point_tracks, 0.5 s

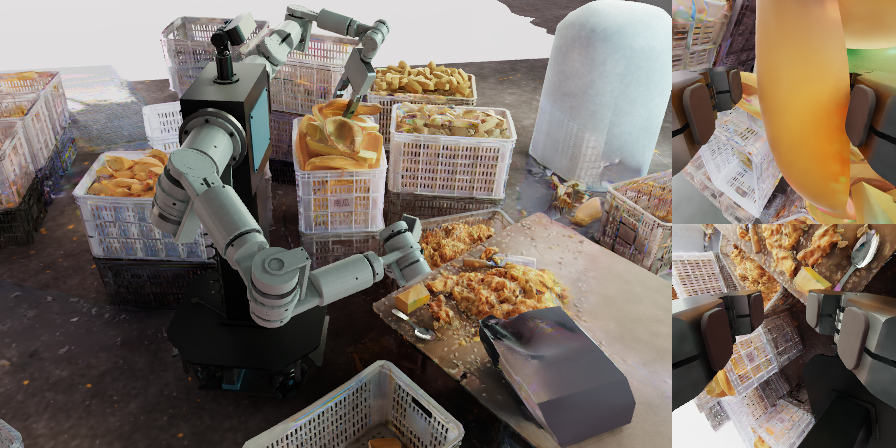R 221 107 1725, 21 21 96, -35 93 -12, 57. L 25 -505 2556, -32 50 80, 32 86 -40, 100. Camera 1675, 0 -83 -56
0: (407.8, 254.2, 1.610)
1: (416.1, 248.4, 1.729)
2: (407.3, 273.1, 1.720)
10: (351.4, 88.3, 2.460)
11: (346.4, 118.2, 2.532)
12: (337.4, 96.5, 2.581)

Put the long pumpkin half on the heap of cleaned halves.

0: (406.8, 254.4, 1.611)
1: (415.1, 248.7, 1.730)
2: (406.5, 273.3, 1.720)
10: (353.8, 84.4, 2.434)
11: (348.4, 114.7, 2.507)
12: (339.3, 92.5, 2.555)
